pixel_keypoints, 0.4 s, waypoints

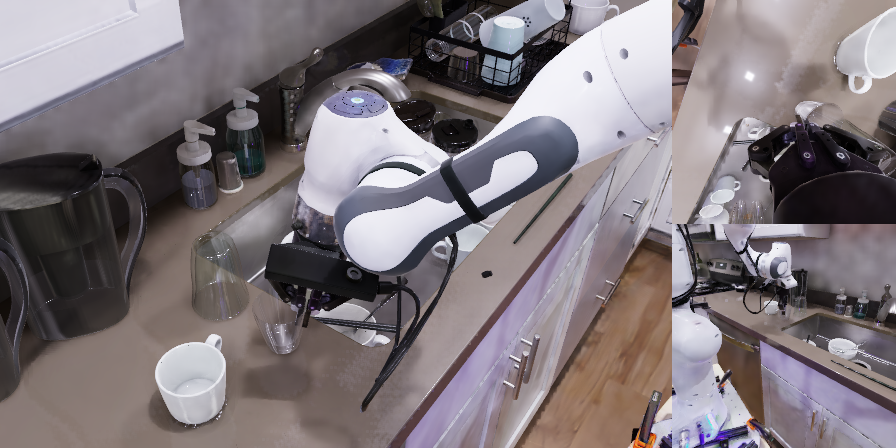R -45 127 978, -20 76 62, -98 -22 -4, 5. Camera 768, 0 -78 -62

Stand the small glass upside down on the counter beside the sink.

R489546497482642498467637499
